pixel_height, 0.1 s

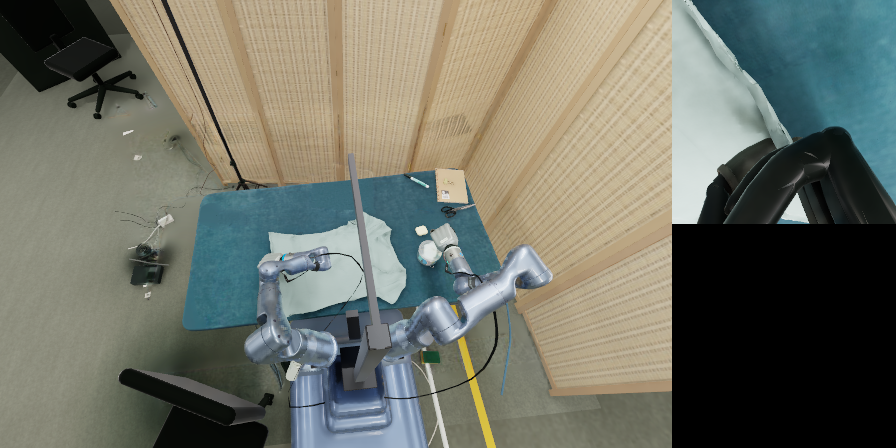R 402 1126 548, 0 100 -1, -31 0 95, 93, tips -42 78 131, -47 159 132, -52 85 92, -53 85 63, -65 89 49. L -293 1248 496, 2 99 14, -96 -2 27, 10, tips 7 92 112, 28 109 141, 33 71 96, 41 79 75, 56 80 64. Camera 1321, -2 86 50, 100 3 0

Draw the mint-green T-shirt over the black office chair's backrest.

R444245196500500500505t500500500i500500500 L275270074500500500490t500500501
